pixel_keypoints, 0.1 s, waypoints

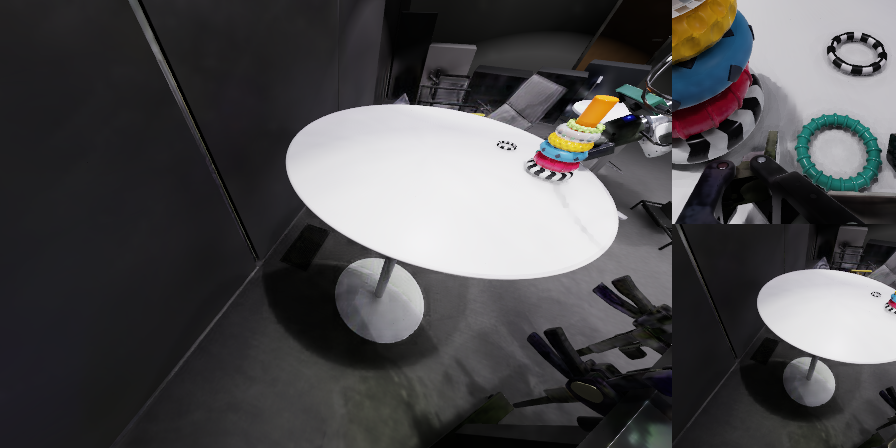R 669 -221 651, -78 22 58, 30 -68 67, 80. Camera 328, 1 -69 -73

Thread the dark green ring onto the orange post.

R768369512716405517705385504
